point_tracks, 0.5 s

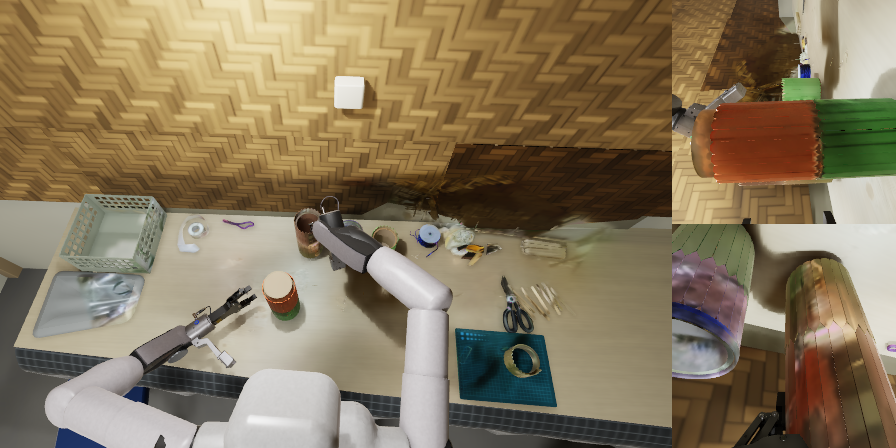R -55 -4 1227, -19 -6 98, -95 26 -17, 11. L -273 222 1155, 79 -54 31, -2 48 88, 70. Camera 1259, 2 -48 -88
0: (325.5, 225.0, 1.109)
1: (324.1, 221.5, 1.230)
2: (315.4, 223.9, 1.224)
10: (216.4, 317.2, 1.118)
11: (252.5, 298.2, 1.195)
12: (247.1, 289.3, 1.116)

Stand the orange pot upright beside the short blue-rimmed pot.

0: (325.7, 225.0, 1.115)
1: (322.6, 221.7, 1.234)
2: (316.9, 223.3, 1.231)
10: (216.4, 317.3, 1.118)
11: (252.6, 298.3, 1.195)
12: (247.2, 289.4, 1.115)
